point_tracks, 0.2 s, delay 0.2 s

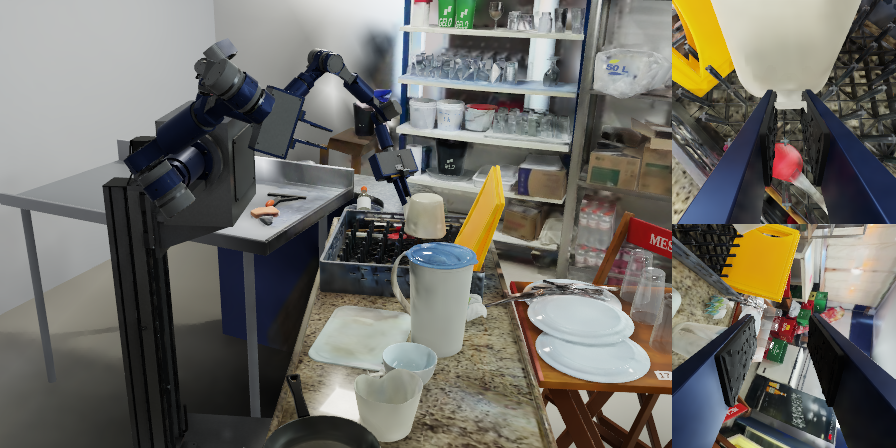R -31 -210 1733, 84 22 50, 31 -94 -12, 36. L 234 -78 2355, 31 93 -20, -83 17 -53, 16. Camera 918, 0 -94 -34
0: (279.9, 123.9, 1.673)
1: (319.6, 149.0, 1.736)
2: (326.7, 126.9, 1.730)
10: (394.6, 167.3, 2.379)
11: (402.3, 201.2, 2.346)
12: (410.7, 199.6, 2.364)

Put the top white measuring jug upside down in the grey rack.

0: (279.8, 123.9, 1.673)
1: (319.5, 149.1, 1.736)
2: (326.7, 126.9, 1.730)
10: (394.6, 173.6, 2.385)
11: (404.2, 207.1, 2.355)
12: (408.9, 206.2, 2.366)
